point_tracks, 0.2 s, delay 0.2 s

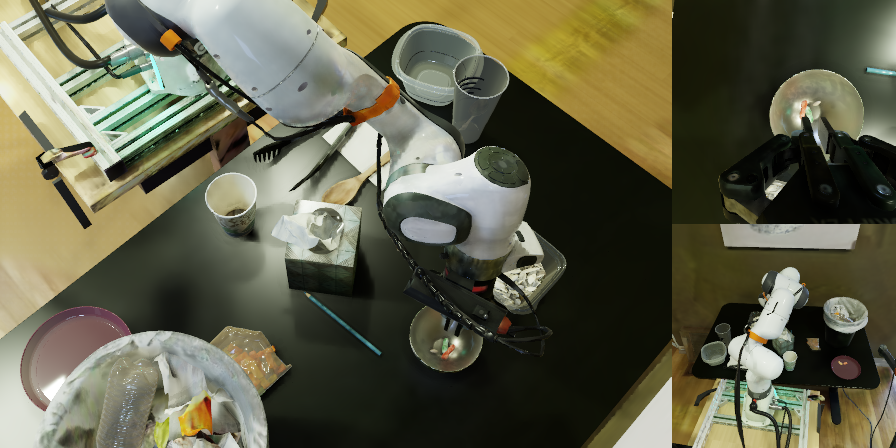R 187 158 1117, -4 66 75, -84 -43 33, 15. Camera 1168, 0 -46 -89
0: (468.8, 278.5, 1.027)
1: (465.0, 330.2, 1.111)
2: (445.2, 319.7, 1.123)

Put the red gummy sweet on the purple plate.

0: (467.8, 286.4, 1.041)
1: (461.9, 338.3, 1.123)
2: (442.1, 327.7, 1.134)
